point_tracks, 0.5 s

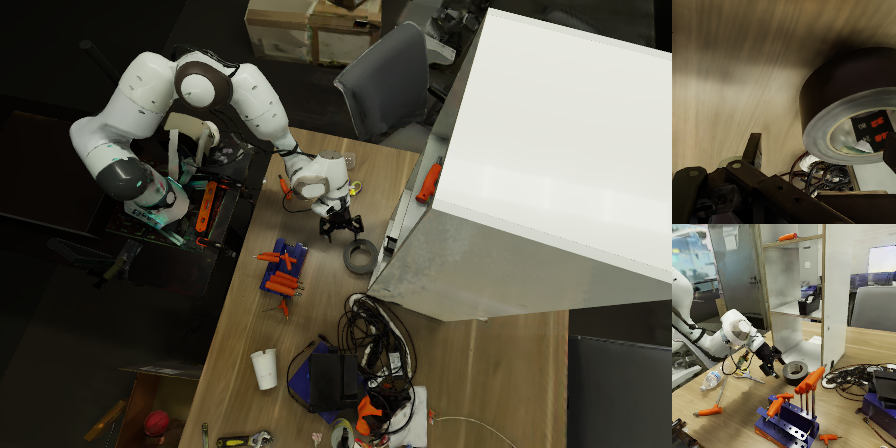R 26 62 1225, 12 78 62, 99 -7 -11, 82. Camera 1271, 0 -30 -95
0: (339.5, 214.7, 1.151)
1: (329.1, 242.3, 1.230)
2: (357.6, 240.5, 1.219)

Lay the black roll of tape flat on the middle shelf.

0: (341.8, 215.2, 1.143)
1: (331.0, 244.2, 1.216)
2: (359.8, 242.0, 1.208)
